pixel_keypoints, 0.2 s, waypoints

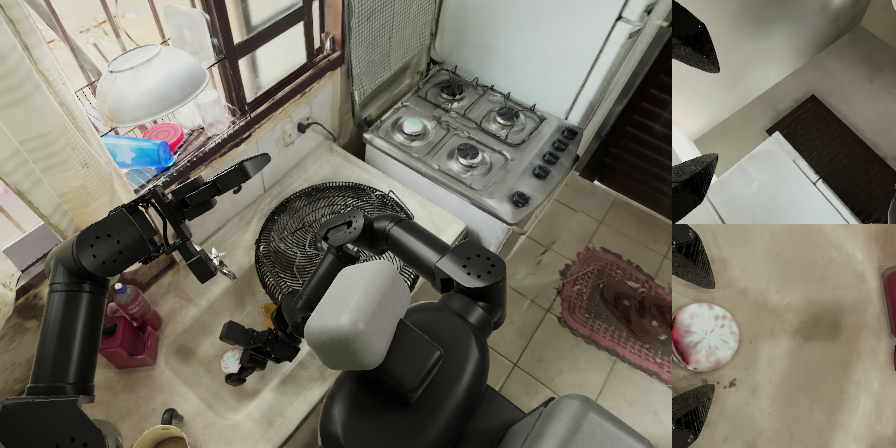R -292 379 1259, -63 34 70, 20 -80 57, 92. L -108 -112 737, 87 -49 6, -17 -19 97, 80. Camera 1265, 0 -58 -82

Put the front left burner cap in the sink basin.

R418694496391733496404674496 L370452500433397497435400503
